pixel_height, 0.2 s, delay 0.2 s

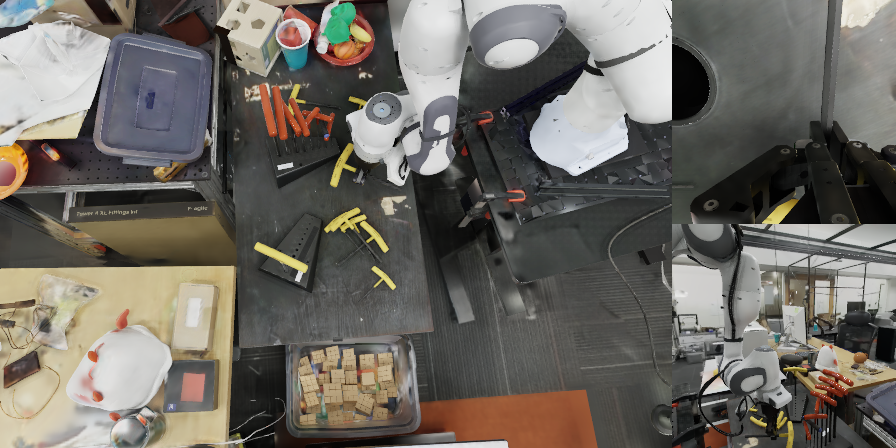R 75 1207 494, -7 100 0, -38 -2 -92, 8. Camera 1272, 0 96 28, 100 0 0

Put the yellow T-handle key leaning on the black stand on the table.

R369167042501498496492
